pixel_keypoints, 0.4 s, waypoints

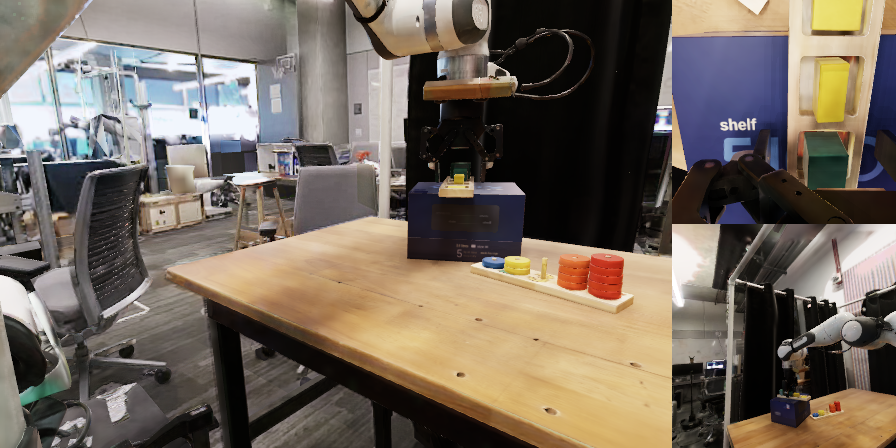R 230 -79 782, 3 98 21, -95 -3 31, 74. Camera 224, -3 -98 -21

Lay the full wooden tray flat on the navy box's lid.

R625285482648388483598389481
